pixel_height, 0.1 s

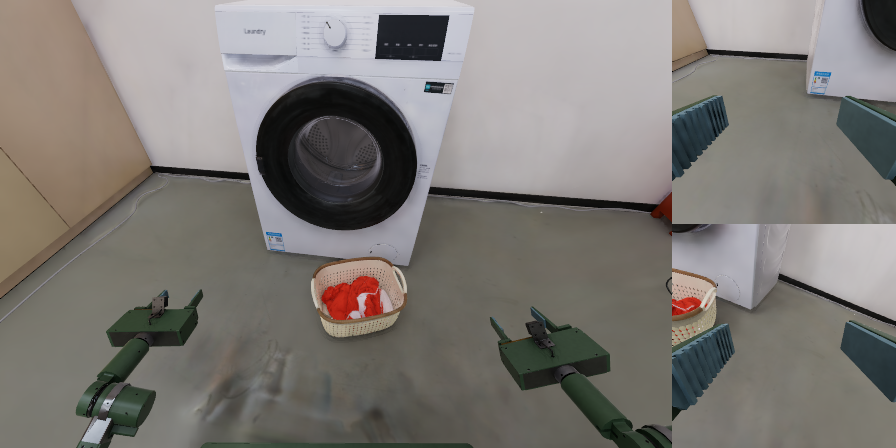R 412 588 332, 2 39 92, 95 -30 11, 86. L -410 618 418, -1 34 94, 100 -1 1, 86. Base. Camera 893, 0 66 75, 100 0 0

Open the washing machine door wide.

R515319305500500500500 B508505504
